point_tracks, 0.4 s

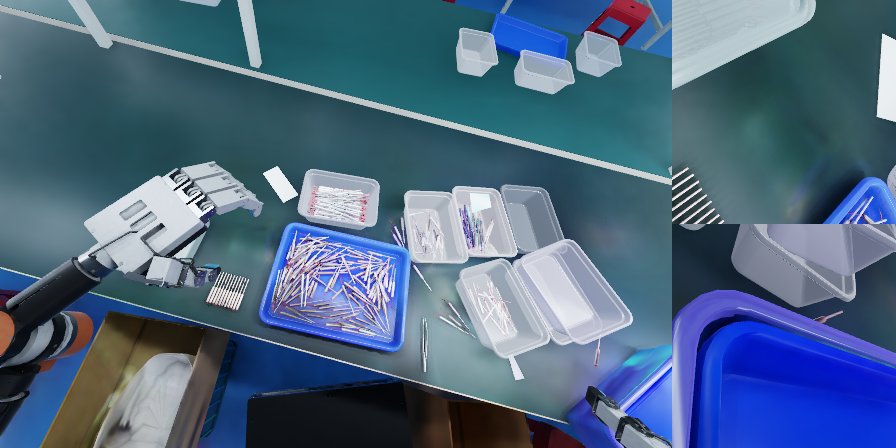R 502 294 457, -10 -18 98, -99 6 -10, 141, tips -102 -34 150, -164 -200 127, -135 -219 125, -105 -237 123. L -221 38 504, -4 29 96, 24 -93 29, 105, tips -103 46 144, -135 171 142, -105 186 141, -74 198 139. Camera 631, 10 -42 -90
0: (740.4, 472.1, 0.340)
1: (670.3, 390.2, 0.465)
2: (586.4, 402.0, 0.449)
3: (-0.102, -0.034, 0.150)
4: (-0.164, -0.200, 0.127)
5: (-0.135, -0.219, 0.125)
6: (-0.105, -0.237, 0.123)
10: (187.5, 226.2, 0.389)
11: (230.7, 213.6, 0.522)
12: (206.3, 276.5, 0.486)
13: (-0.103, 0.046, 0.144)
14: (-0.135, 0.171, 0.142)
15: (-0.105, 0.186, 0.141)
16: (-0.074, 0.198, 0.139)

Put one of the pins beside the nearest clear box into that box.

10: (160.1, 258.8, 0.374)
11: (207.8, 221.1, 0.498)
12: (169.2, 282.6, 0.484)
15: (-0.105, 0.185, 0.141)
